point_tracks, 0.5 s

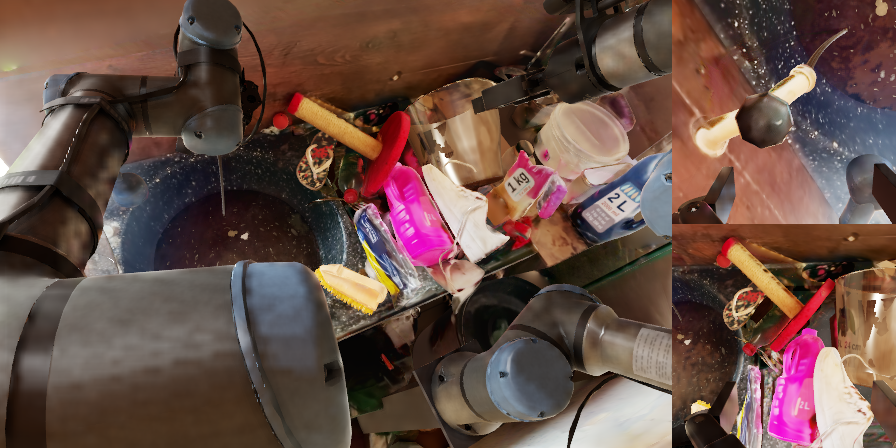R 241 -182 599, -38 1 92, 88 -29 37, 88. L -284 -184 783, -41 25 88, -11 94 -32, 88. Camera 794, 20 -47 -86
0: (571.8, 72.7, 0.488)
1: (469.9, 108.4, 0.579)
2: (522.8, 95.5, 0.619)
10: (196.7, 97.2, 0.678)
11: (183.8, 154.0, 0.766)
12: (196.5, 106.3, 0.800)

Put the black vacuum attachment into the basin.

10: (119.1, 123.5, 0.686)
11: (115.9, 184.1, 0.762)
12: (149.1, 145.0, 0.816)
